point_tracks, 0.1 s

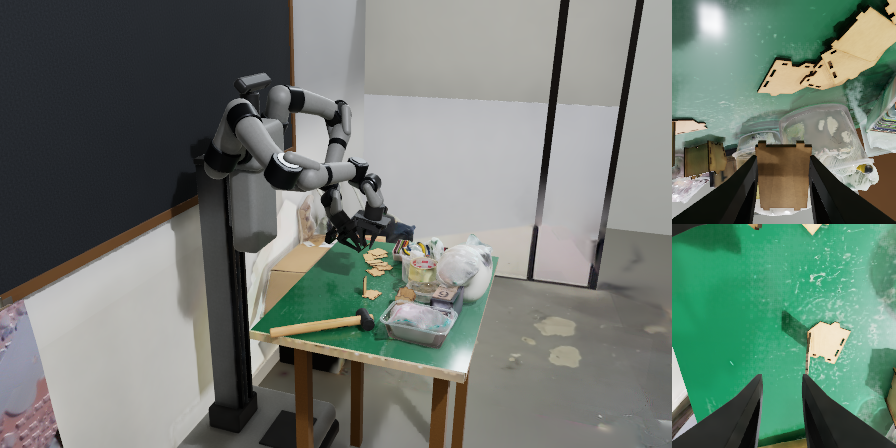R 93 61 1826, -18 90 39, 93 29 -24, 25. L 83 74 1963, 62 78 -4, 59 -44 67, 31. Camera 832, 0 -94 -34
0: (374.7, 208.1, 1.779)
1: (359.6, 241.7, 1.831)
2: (373.4, 246.1, 1.820)
10: (338.6, 217.9, 1.968)
11: (365.7, 242.7, 1.980)
12: (356.9, 250.0, 1.946)

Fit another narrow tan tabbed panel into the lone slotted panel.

0: (377.1, 203.0, 1.782)
1: (360.6, 235.8, 1.835)
2: (374.4, 240.8, 1.825)
10: (335.9, 219.5, 1.961)
11: (363.5, 244.0, 1.967)
12: (356.3, 250.1, 1.936)
